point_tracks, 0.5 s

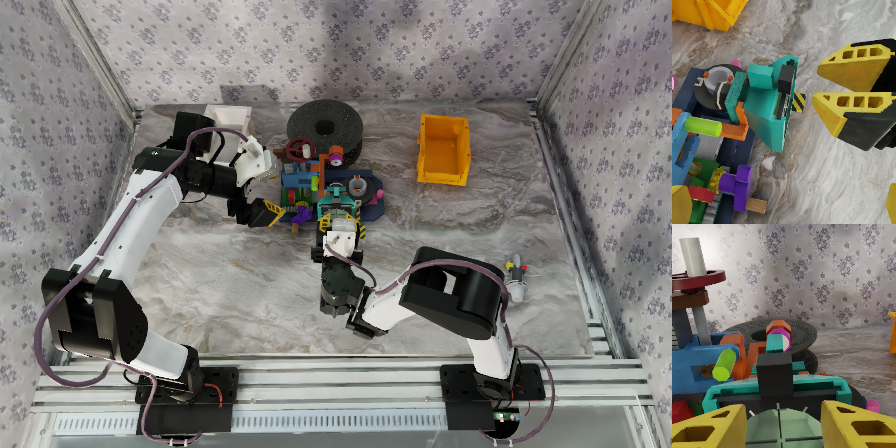R 4 -8 908, 3 -88 47, 100 5 3, 30. L -116 -59 850, 80 14 59, 21 84 -49, 80. Camera 947, -1 -49 -87
0: (336.4, 274.9, 0.852)
1: (325.9, 219.3, 0.907)
2: (350.4, 220.5, 0.909)
10: (215.4, 180.4, 0.780)
11: (279.3, 214.8, 0.825)
12: (271.8, 172.5, 0.875)

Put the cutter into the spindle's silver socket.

0: (342.0, 267.1, 0.807)
1: (327.4, 209.3, 0.864)
2: (359.6, 210.6, 0.864)
10: (215.4, 180.5, 0.780)
11: (279.2, 214.9, 0.825)
12: (271.8, 172.6, 0.875)
